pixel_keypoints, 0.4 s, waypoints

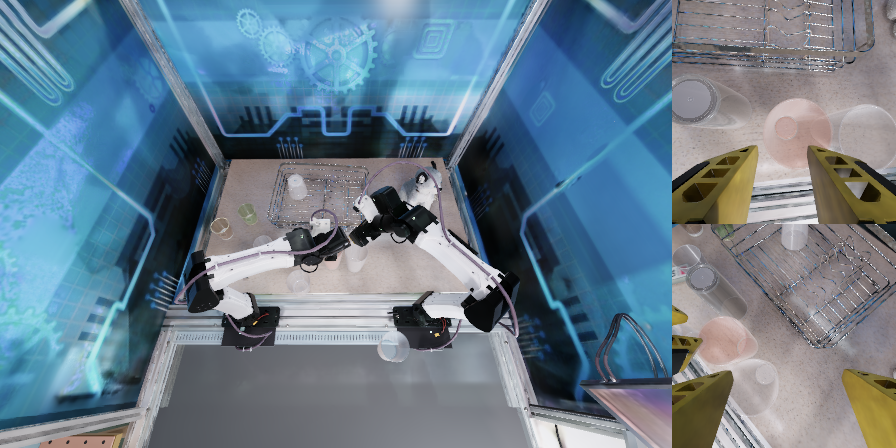R 92 5 835, -43 5 90, 68 -64 36, 92. L -40 83 850, 10 0 99, 99 -1 -10, 43. Camera 953, 0 -51 -86

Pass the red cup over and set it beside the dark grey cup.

R551502495517524490540489500 L481544499492537504476537496
